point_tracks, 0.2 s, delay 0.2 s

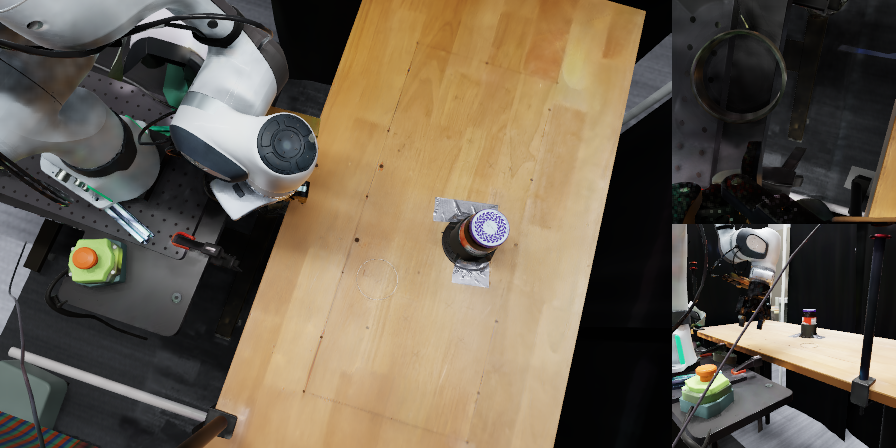R -134 -60 890, -24 9 97, 95 21 21, 87. Camera 949, 0 -22 -98
0: (268.2, 178.5, 0.774)
1: (231.3, 183.6, 0.878)
2: (290.3, 197.3, 0.901)

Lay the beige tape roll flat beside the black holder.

0: (255.2, 181.6, 0.795)
1: (222.4, 182.1, 0.901)
2: (276.4, 206.8, 0.920)
